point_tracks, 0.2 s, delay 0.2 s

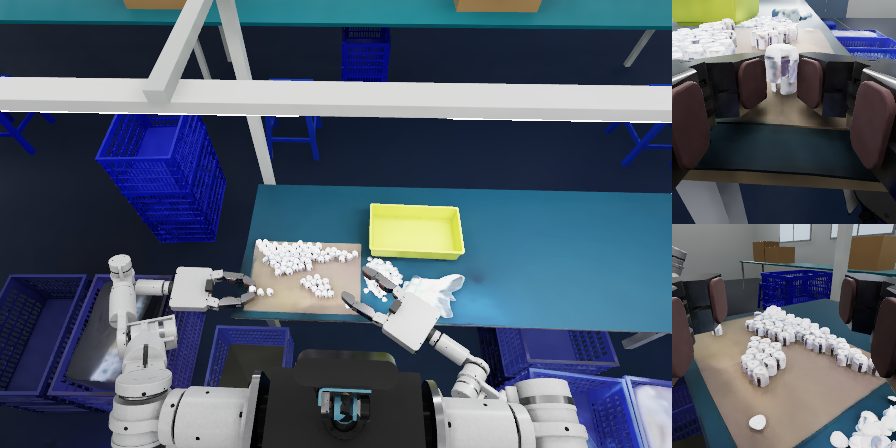R 64 198 1278, -79 -50 35, 61 -64 46, 101. L -302 246 1407, 99 5 14, 3 85 -53, 26. Camera 1332, -1 -55 -83
0: (385.0, 304.0, 1.236)
1: (344.1, 296.5, 1.251)
2: (365.5, 270.7, 1.306)
10: (220.4, 290.0, 1.390)
11: (253.5, 296.8, 1.395)
12: (254.5, 285.1, 1.419)

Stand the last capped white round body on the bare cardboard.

0: (385.0, 303.1, 1.234)
1: (344.1, 295.5, 1.248)
2: (365.6, 269.6, 1.303)
10: (220.8, 290.6, 1.394)
11: (253.9, 298.3, 1.397)
12: (254.9, 284.3, 1.426)
